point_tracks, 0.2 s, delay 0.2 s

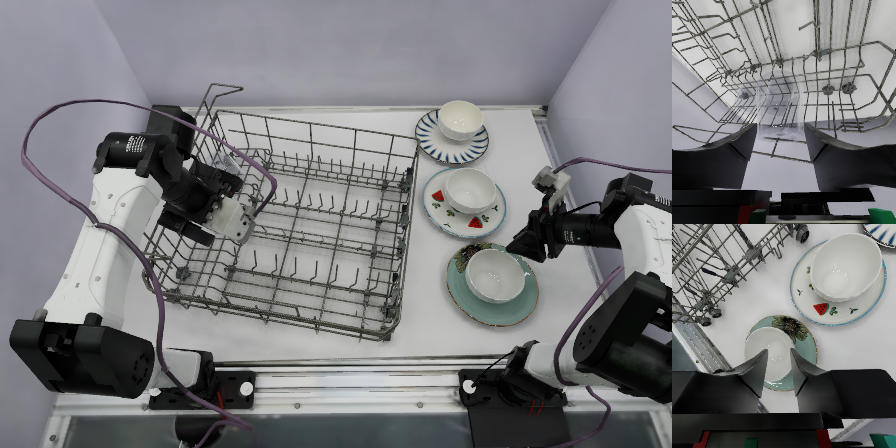R 362 34 801, -66 -6 75, 67 -49 55, 36. L -250 -34 743, 16 27 95, -42 89 -18, 71. Camera 856, 0 -50 -87
0: (582.1, 246.9, 0.711)
1: (509.3, 248.1, 0.786)
2: (521.0, 234.0, 0.817)
10: (165.8, 182.3, 0.630)
11: (190.5, 227.6, 0.735)
12: (213.7, 185.0, 0.752)

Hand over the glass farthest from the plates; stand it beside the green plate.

0: (557.0, 234.8, 0.698)
1: (478.9, 234.2, 0.751)
2: (501.0, 219.3, 0.814)
10: (180.3, 176.1, 0.632)
11: (219.0, 206.9, 0.745)
12: (234.3, 174.1, 0.741)
